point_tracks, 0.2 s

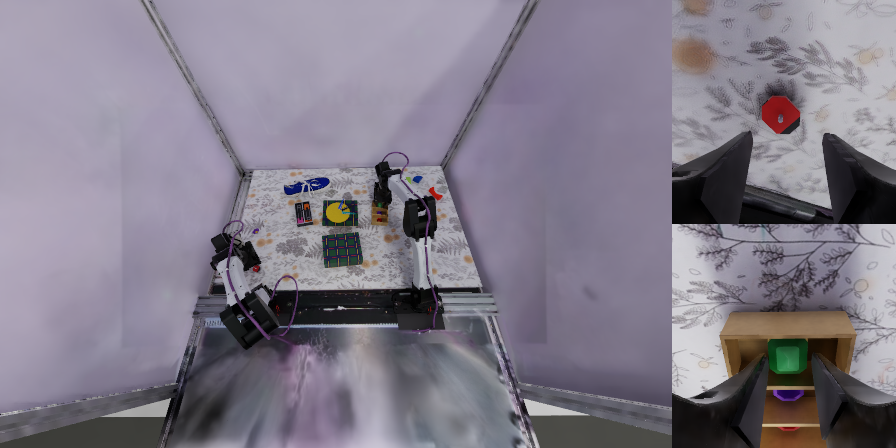R 226 -102 1125, 5 22 98, 99 7 -7, 33. L -359 172 944, -6 10 99, 87 -47 10, 49. Camera 958, -2 -50 -86
0: (384.2, 196.1, 1.008)
1: (375.2, 203.7, 1.127)
2: (385.6, 204.4, 1.123)
10: (242.1, 266.8, 0.825)
11: (259.5, 260.2, 0.948)
12: (244.8, 268.2, 0.941)

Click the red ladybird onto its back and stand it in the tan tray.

0: (385.1, 191.8, 0.976)
1: (375.7, 199.8, 1.095)
2: (386.3, 200.6, 1.091)
10: (242.1, 266.9, 0.825)
11: (259.7, 260.2, 0.948)
12: (244.8, 268.2, 0.941)
